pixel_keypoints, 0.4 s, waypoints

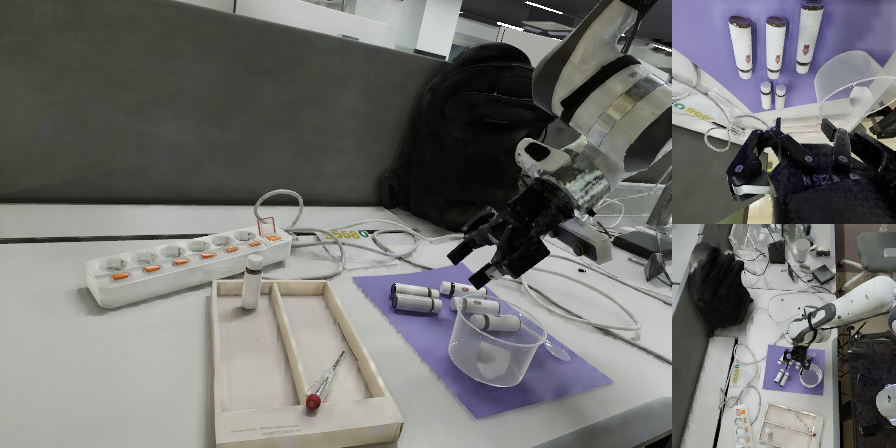R 186 69 620, -74 66 13, 15 36 -92, 73. Camera 350, 18 -92 -36

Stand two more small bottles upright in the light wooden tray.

R655499546589559562608605563
